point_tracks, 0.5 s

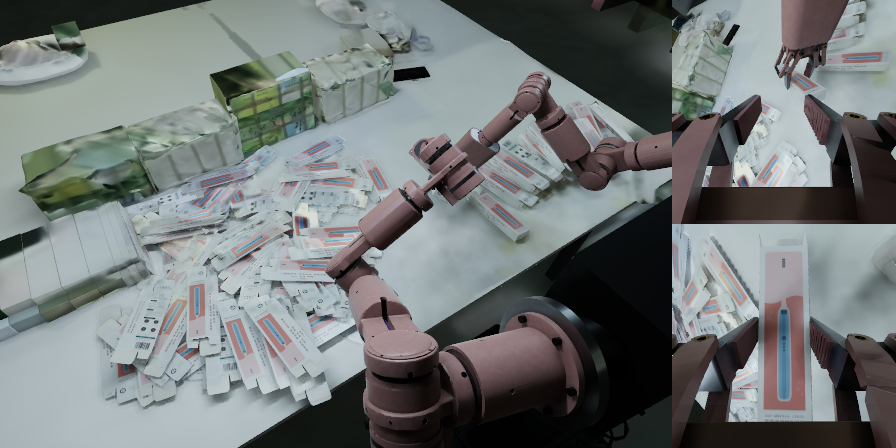R 289 -119 1204, -39 45 80, 86 49 14, 48. L 225 -135 1034, 19 -3 98, 69 71 -11, 49. Camera 962, 0 -64 -77
0: (467.4, 156.2, 1.107)
1: (429.9, 175.0, 1.199)
2: (450.3, 187.3, 1.208)
10: (431.7, 162.0, 0.916)
11: (440.9, 177.7, 1.030)
12: (420.2, 157.3, 1.038)

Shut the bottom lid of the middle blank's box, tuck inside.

0: (495.5, 189.8, 1.097)
1: (459.9, 206.4, 1.197)
2: (476.9, 204.0, 1.216)
10: (431.7, 162.0, 0.916)
11: (441.0, 177.7, 1.030)
12: (420.1, 157.3, 1.038)
